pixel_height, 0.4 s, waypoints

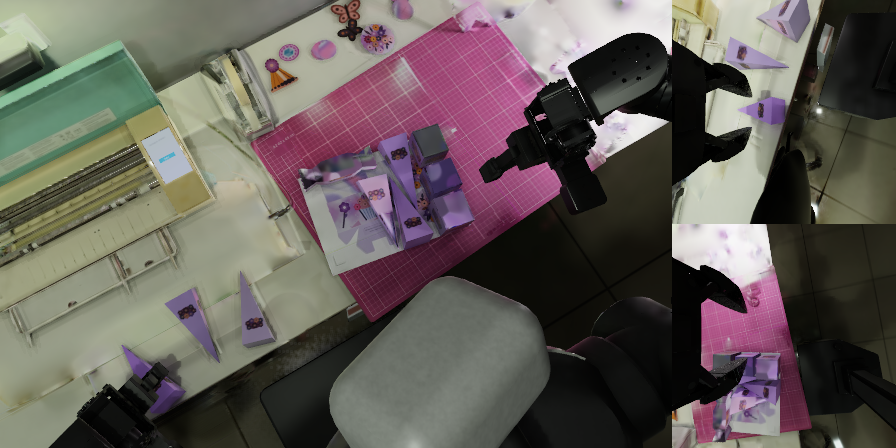R 314 979 309, 1 100 0, -93 1 -36, 84. L -346 1068 -70, -15 98 14, -69 -1 -72, 58. Camera 1140, 0 98 21, 100 0 0

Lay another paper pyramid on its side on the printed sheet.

R512170161500500500501 L149385040500500500499
